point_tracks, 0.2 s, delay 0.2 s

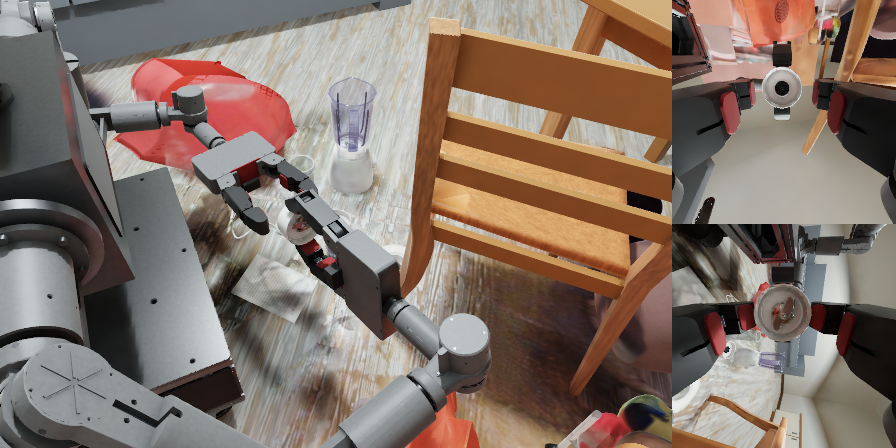R -74 -3 1010, -58 -48 66, -11 -75 -65, 63. L -102 -29 1045, 61 52 -60, 79 -50 37, 106. Camera 1179, 0 -65 -76
0: (333.7, 253.3, 0.932)
1: (302.8, 237.5, 1.038)
2: (296.4, 206.6, 0.983)
10: (258.4, 183.5, 1.117)
11: (311.8, 196.2, 1.068)
12: (262.4, 225.3, 1.022)

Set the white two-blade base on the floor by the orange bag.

0: (334.1, 255.0, 0.931)
1: (302.4, 237.3, 1.033)
2: (296.9, 210.4, 0.986)
10: (257.6, 182.6, 1.120)
11: (310.6, 195.4, 1.070)
12: (261.2, 224.2, 1.024)
